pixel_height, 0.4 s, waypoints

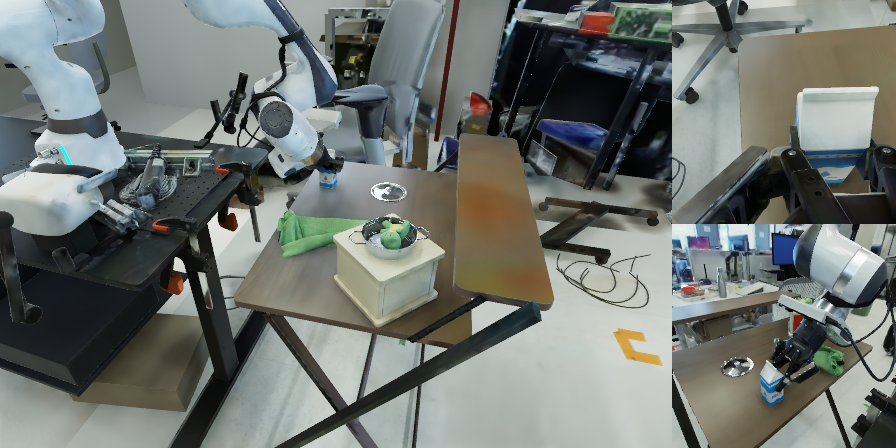R -24 519 1001, 27 67 70, 94 -1 -35, 37. Camera 574, 0 58 82, 100 0 0

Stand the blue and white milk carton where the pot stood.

R329168051504502500463
